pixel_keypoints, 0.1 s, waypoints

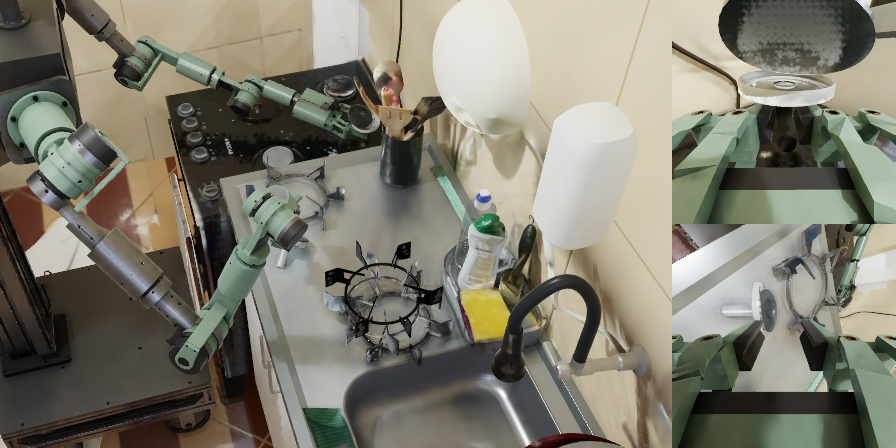R -94 -2 1782, 12 11 99, 27 -96 7, 39. L 78 -253 2297, 91 40 -14, -39 68 -62, 19. Camera 1430, 0 -68 -74

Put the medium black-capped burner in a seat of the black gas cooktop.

R432509493439541493447496494 L489334500527362503531355498
